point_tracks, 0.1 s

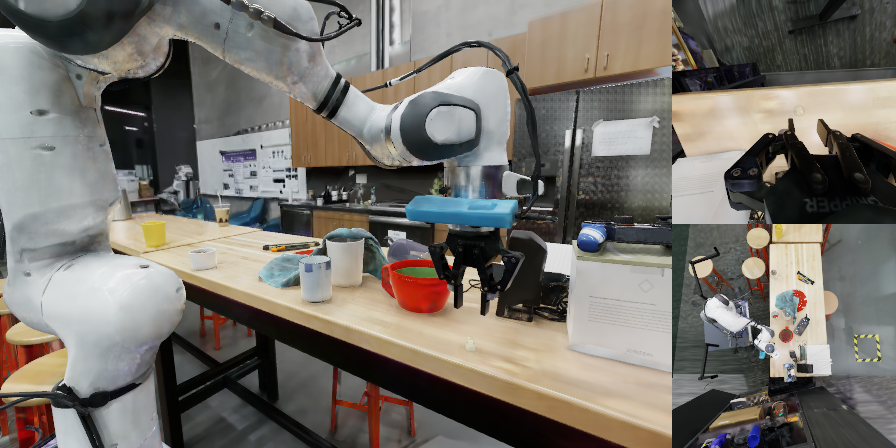R 213 125 511, 4 99 15, -72 -8 69, 38. Camera 288, -4 -99 -16
0: (473.5, 228.6, 0.493)
1: (490.7, 308.7, 0.491)
2: (453.5, 299.5, 0.531)

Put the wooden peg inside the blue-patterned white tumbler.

0: (473.1, 229.8, 0.492)
1: (489.9, 310.0, 0.491)
2: (453.1, 300.6, 0.531)
